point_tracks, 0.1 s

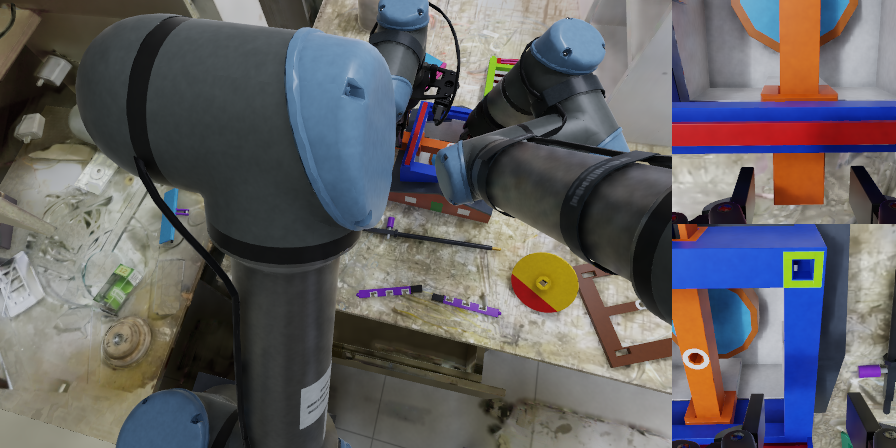R 222 -119 815, -20 31 93, -30 88 -36, 44. L 134 -191 919, 12 40 91, -31 89 -34, 51. Camera 885, -13 -40 -91
0: (489.7, 126.4, 0.704)
1: (459.0, 145.9, 0.827)
2: (452.0, 174.5, 0.804)
10: (400.8, 94.5, 0.810)
11: (395.8, 146.7, 0.907)
12: (404.6, 119.1, 0.931)

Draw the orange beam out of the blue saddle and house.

0: (489.6, 126.5, 0.704)
1: (459.0, 146.1, 0.827)
2: (451.9, 174.5, 0.804)
10: (401.2, 95.6, 0.814)
11: (396.2, 147.4, 0.911)
12: (404.9, 119.7, 0.935)
